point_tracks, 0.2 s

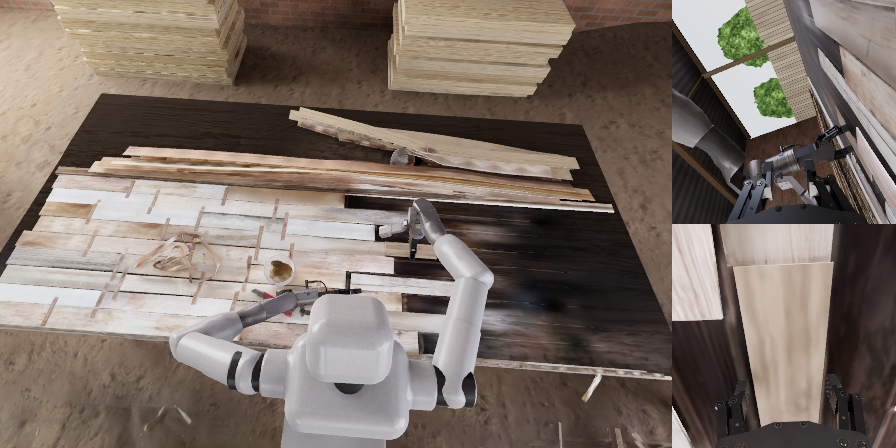R 309 104 1392, 6 52 85, 7 -85 52, 72. L 76 236 1185, 99 -11 9, -7 23 97, 30. Camera 1256, 2 -51 -86
0: (415.0, 235.0, 1.290)
1: (411.5, 259.5, 1.368)
2: (410.6, 239.6, 1.416)
10: (323.5, 295.6, 1.174)
11: (356.7, 291.5, 1.209)
12: (358.5, 291.0, 1.161)

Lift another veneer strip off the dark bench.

0: (415.1, 234.6, 1.285)
1: (411.5, 259.2, 1.364)
2: (410.5, 239.0, 1.411)
10: (323.5, 295.6, 1.174)
11: (356.6, 291.6, 1.210)
12: (358.5, 291.1, 1.161)
